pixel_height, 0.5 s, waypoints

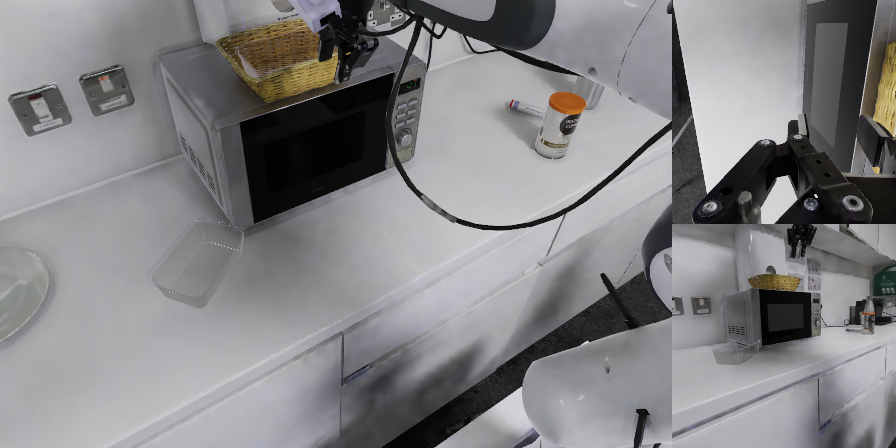R -2 367 687, -15 96 24, -51 -28 81, 44. Camera 741, 0 71 70, 100 0 0

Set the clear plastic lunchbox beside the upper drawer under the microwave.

R307123267497489483499
